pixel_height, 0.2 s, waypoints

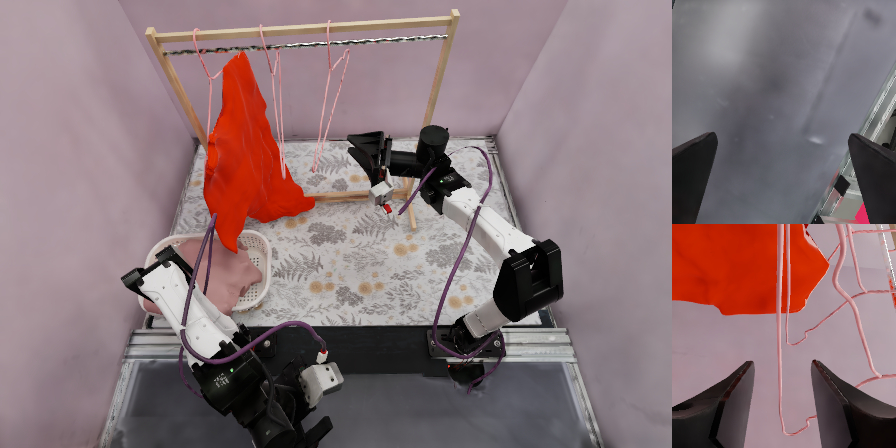R 28 582 557, -99 3 16, -4 -99 -10, 41. L -72 773 12, 58 82 -3, 43 -34 -84, 93. Camera 961, -1 86 51, 100 2 0

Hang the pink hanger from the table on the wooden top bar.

R352146384502500500501 L306419189500500500500
